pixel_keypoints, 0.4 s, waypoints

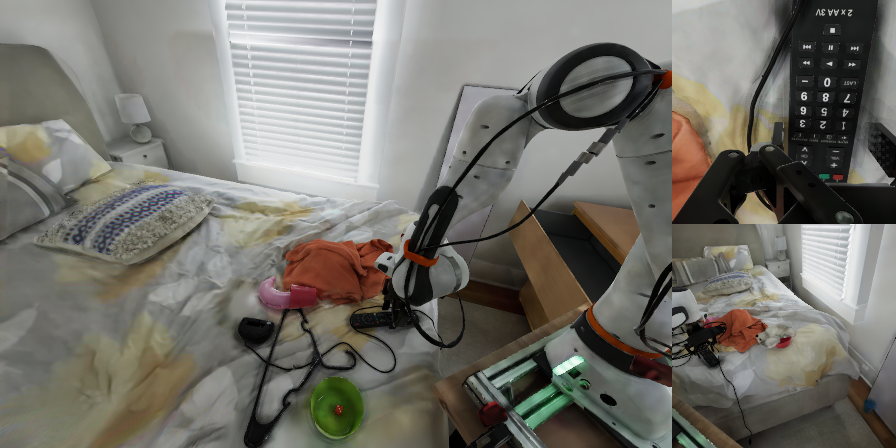R 162 286 823, -17 83 54, 15 56 -82, 67. Camera 691, 5 -83 -56

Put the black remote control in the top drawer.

R560602513544625511553660512
